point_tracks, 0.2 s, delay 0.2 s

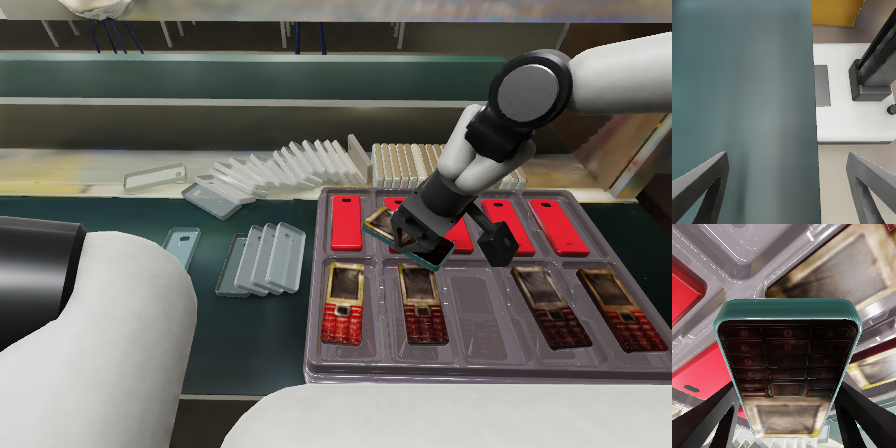R 115 16 498, -22 53 82, -65 54 -53, 59. L -297 181 448, 71 50 51, -1 72 -69, 74. Base. Camera 501, 0 -70 -72
0: (453.7, 184.3, 0.400)
1: (425.9, 220.3, 0.519)
2: (397.9, 250.1, 0.477)
10: (8.3, 328.1, 0.387)
11: (97.9, 395.6, 0.415)
12: (130.7, 325.7, 0.480)
base: (0.000, 0.000, 0.000)

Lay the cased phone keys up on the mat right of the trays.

0: (576.2, 180.5, 0.404)
1: (532.3, 220.2, 0.518)
2: (500.6, 235.6, 0.496)
10: (8.4, 328.2, 0.387)
11: (97.7, 396.2, 0.415)
12: (130.9, 325.5, 0.481)
